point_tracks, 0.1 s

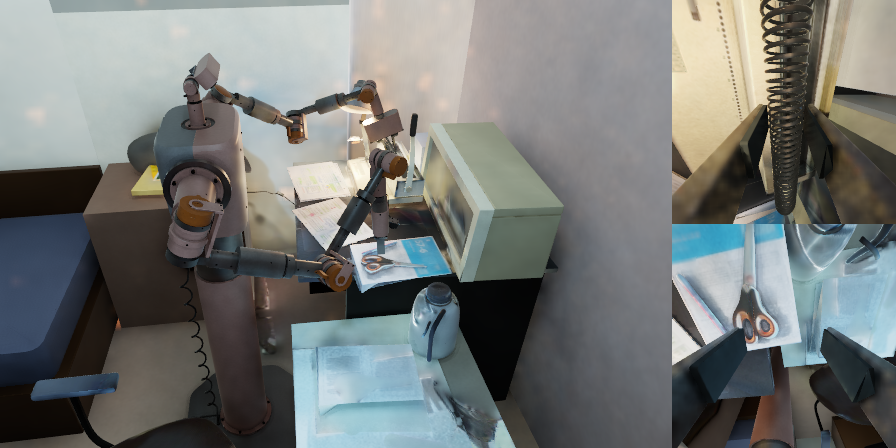R 135 59 1510, 8 82 56, -1 56 -83, 62. L 229 -307 2059, 35 74 57, 93 -37 -8, 29. Camera 1071, 0 -83 -56
0: (379.1, 210.4, 1.443)
1: (379.5, 235.7, 1.544)
2: (381.1, 251.8, 1.476)
10: (382.8, 125.0, 1.991)
11: (396.8, 147.6, 2.057)
12: (385.7, 152.1, 2.061)

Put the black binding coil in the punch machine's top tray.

0: (378.7, 210.4, 1.446)
1: (379.1, 235.7, 1.546)
2: (380.7, 251.5, 1.480)
10: (385.4, 125.0, 1.991)
11: (398.6, 147.8, 2.059)
12: (388.9, 151.8, 2.062)
